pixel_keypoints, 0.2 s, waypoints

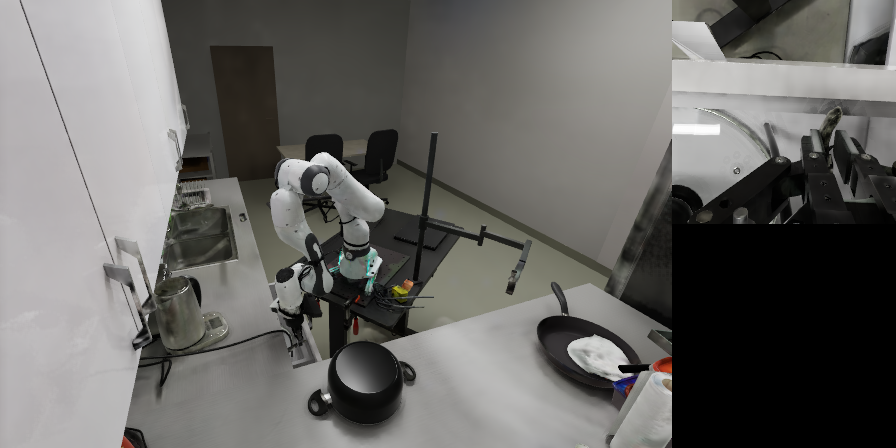R -148 476 1334, 10 88 47, 35 42 -84, 15. Camera 967, 0 -89 -45

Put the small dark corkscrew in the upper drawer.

R459659516460689508462695518
